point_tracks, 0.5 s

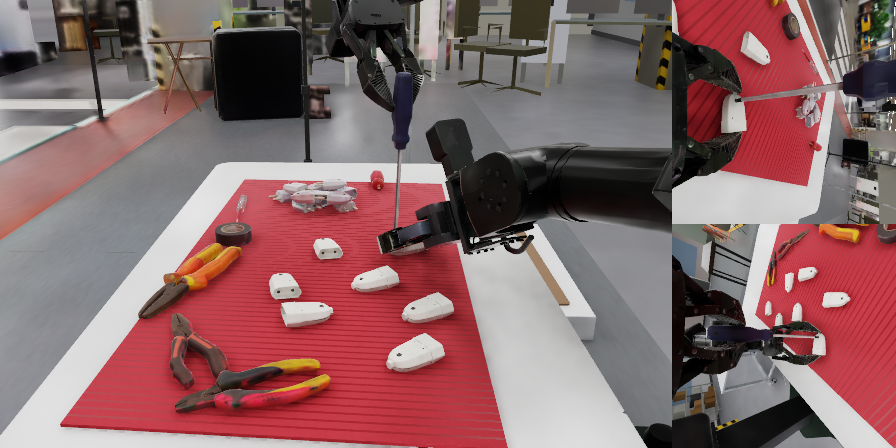R 91 -171 879, 27 91 -31, 92 -14 36, 26. L 105 31 971, -36 23 90, 90 -16 40, 61. Camera 395, 0 -93 -36
0: (375.9, 34.0, 0.917)
1: (385.9, 104.2, 0.871)
2: (414.4, 101.8, 0.888)
10: (442.5, 226.5, 0.863)
11: (424.7, 239.4, 0.988)
12: (380.4, 248.1, 0.955)

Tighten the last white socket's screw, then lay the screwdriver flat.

0: (394.6, 35.1, 0.924)
1: (393.4, 104.6, 0.880)
2: (407.5, 104.4, 0.881)
10: (442.6, 226.5, 0.863)
11: (421.8, 239.9, 0.985)
12: (383.7, 247.4, 0.958)
